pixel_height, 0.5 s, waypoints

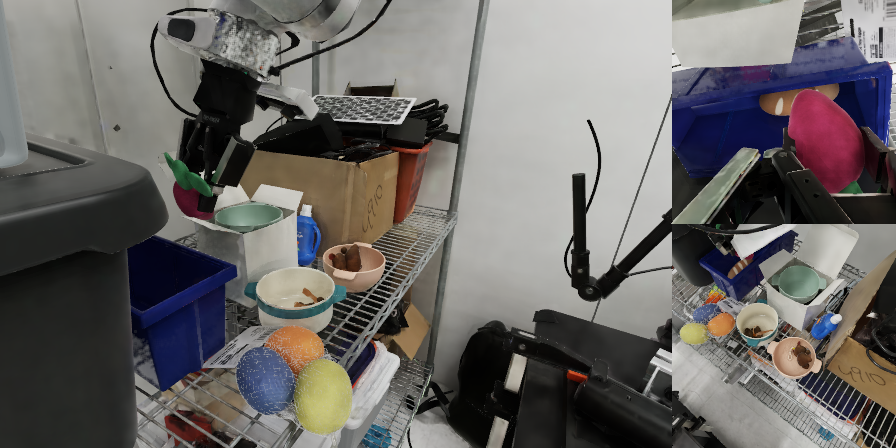R -177 147 453, -30 93 -19, 70 8 -71, 50. Camera 365, 1 37 93, 100 -3 0

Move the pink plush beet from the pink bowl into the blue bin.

R181202216501490500460
